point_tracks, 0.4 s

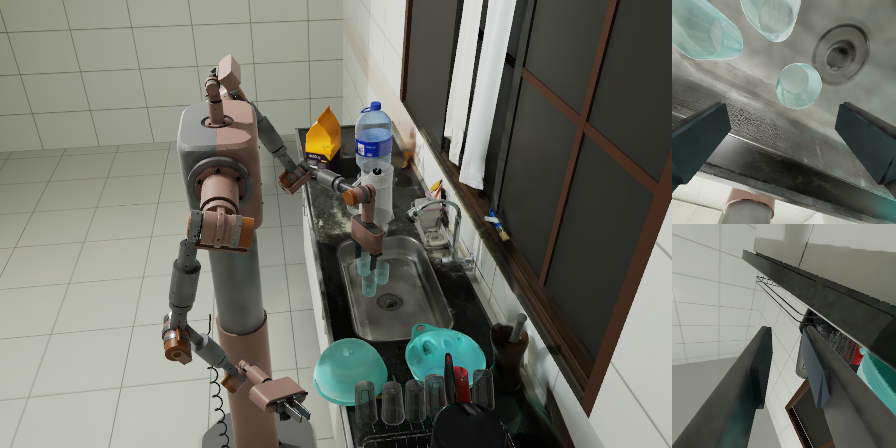R -93 530 1632, 64 30 -71, 75 -5 66, 21. L 105 131 2116, -2 83 56, 57 47 -67, 78. Camera 1445, 0 -83 -56
0: (277.6, 394.2, 1.717)
1: (296.5, 417.9, 1.618)
2: (308.3, 413.9, 1.646)
10: (366.9, 233.3, 2.048)
11: (373.8, 267.8, 2.083)
12: (357.2, 253.8, 2.149)

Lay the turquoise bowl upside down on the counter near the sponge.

0: (275.6, 394.4, 1.712)
1: (293.1, 419.0, 1.612)
2: (305.3, 415.4, 1.638)
10: (366.9, 233.4, 2.048)
11: (373.8, 267.9, 2.083)
12: (357.2, 253.9, 2.149)
